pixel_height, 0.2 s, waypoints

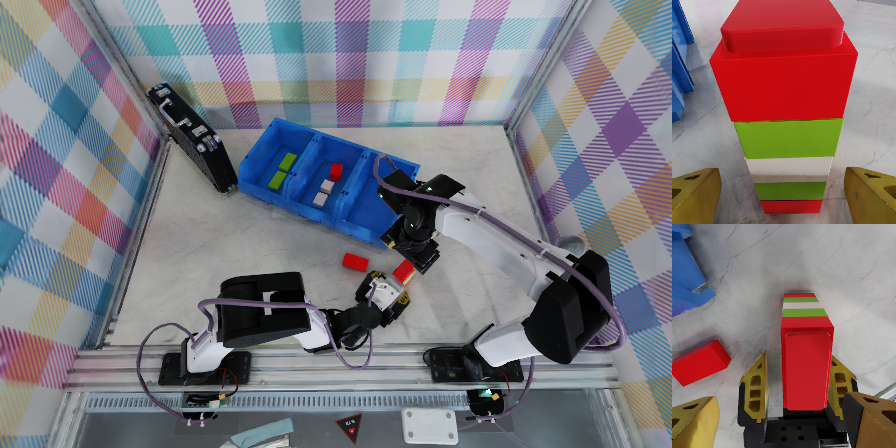R 146 714 326, -2 100 4, 71 4 -70, 66. L 129 821 293, 64 31 70, 72 5 -69, 64. Camera 852, -1 87 50, 100 1 0

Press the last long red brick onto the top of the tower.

R412255171496500497501 L390288052502499491501
